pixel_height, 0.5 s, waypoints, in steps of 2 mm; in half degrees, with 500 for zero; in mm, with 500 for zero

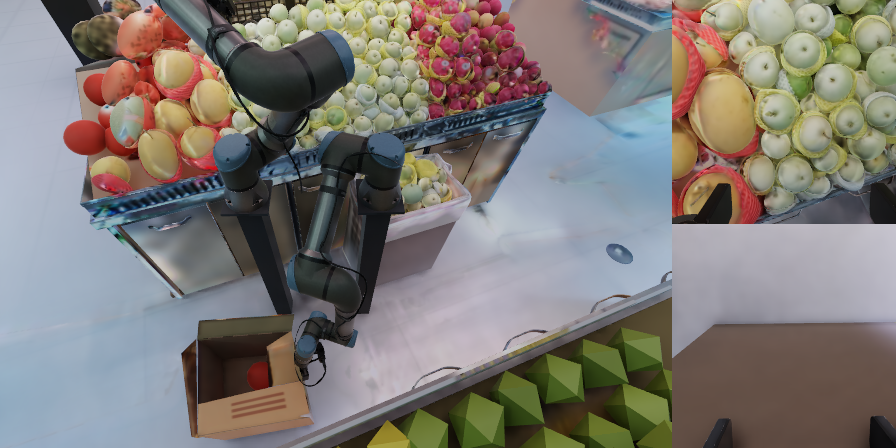R -163 1574 336, -14 99 -4, 30 0 -96, 87. L -381 422 1107, -1 88 47, 100 0 3, 88. Camera 1891, 0 80 59, 100 0 0

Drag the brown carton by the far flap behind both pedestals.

R295366161499499501501 L216024734500500500501
